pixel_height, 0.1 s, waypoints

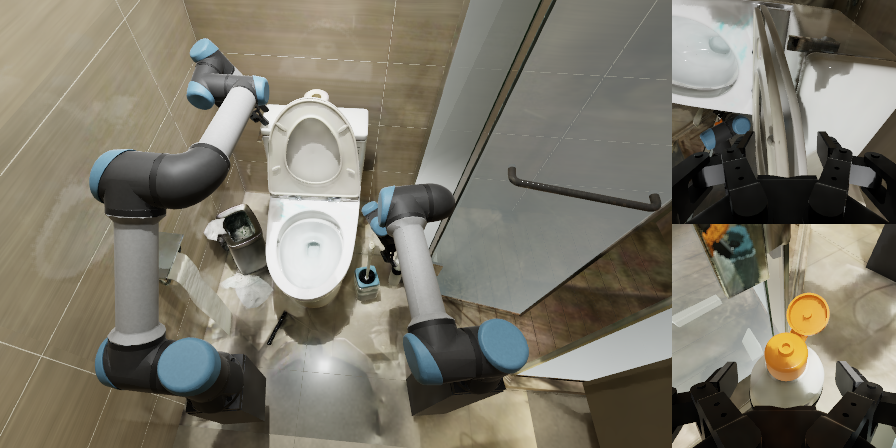R 301 1428 749, 53 71 -47, -67 0 -75, 85. L -247 829 1000, 47 88 10, -10 -6 99, 56. Camera 1641, 0 84 55, 100 0 0

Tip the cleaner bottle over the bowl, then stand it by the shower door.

R401259208 L263114819501500500499
